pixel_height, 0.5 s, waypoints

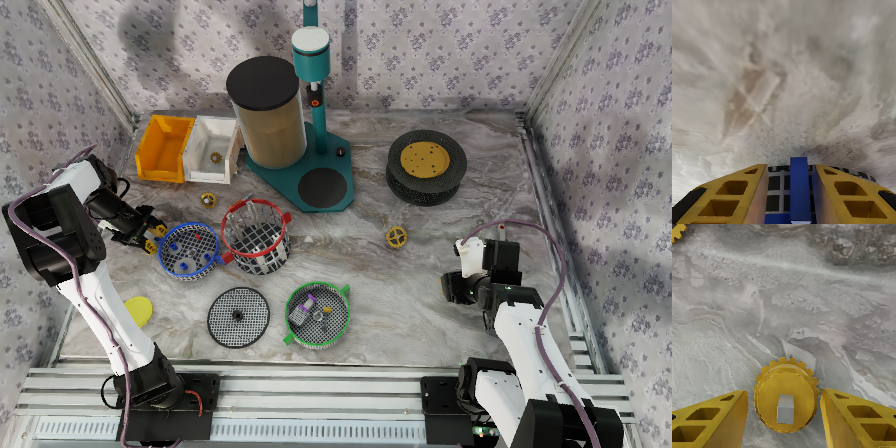R 260 834 310, -10 87 49, 98 1 18, 41. L -443 859 420, 40 90 -17, 38 1 93, 23. Camera 877, -1 88 48, 100 2 0

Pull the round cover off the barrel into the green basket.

R460281042500500500459 L159244018500500500501
